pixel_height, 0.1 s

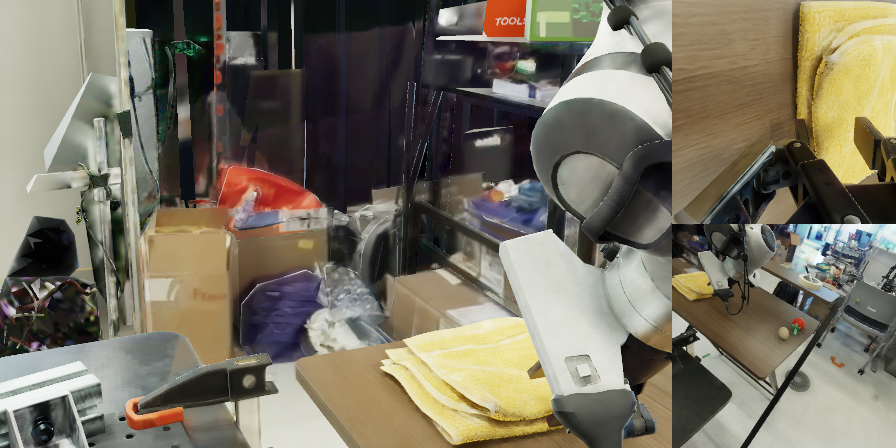R 184 337 638, -23 75 62, -25 -66 71, 39. Camera 376, 0 28 96, 100 0 0

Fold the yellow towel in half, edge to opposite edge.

R554404030498501498501
